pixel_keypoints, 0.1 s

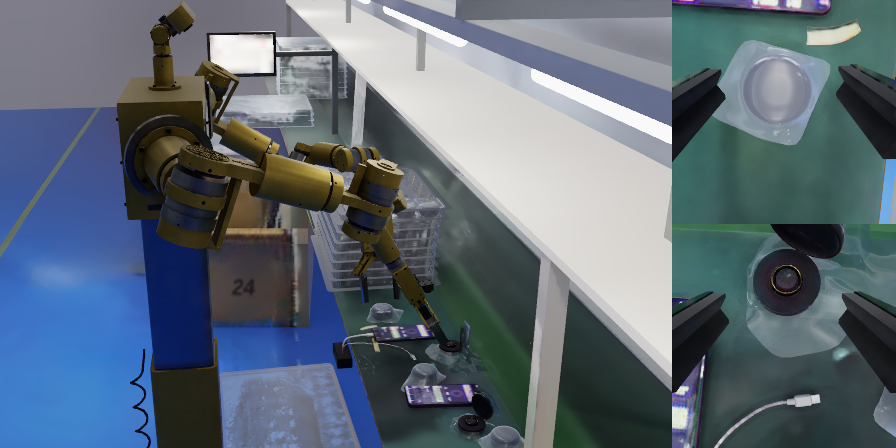R 248 266 1911, 50 78 39, 20 34 -92, 72. L 121 202 2087, 8 100 1, -97 8 -22, 75. Camera 958, 0 -94 -34

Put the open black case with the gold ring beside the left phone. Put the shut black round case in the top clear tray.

R579609500596649502608678498 L541548499529618500560613499
